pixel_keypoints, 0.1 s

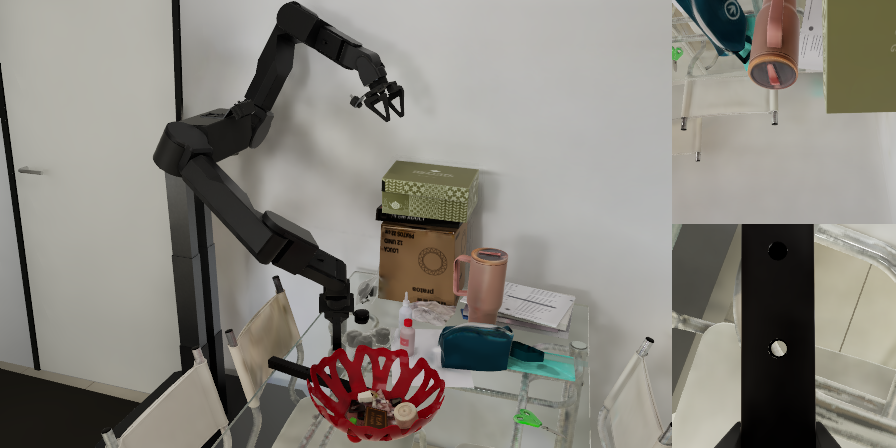R 2 288 1950, 0 68 74, 100 -1 0, 25. L 167 -314 1867, 44 90 3, 48 -27 84, 99. Camera 961, 0 -94 -34

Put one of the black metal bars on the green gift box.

R499608499496643500503643500 L534299499562351495537363505
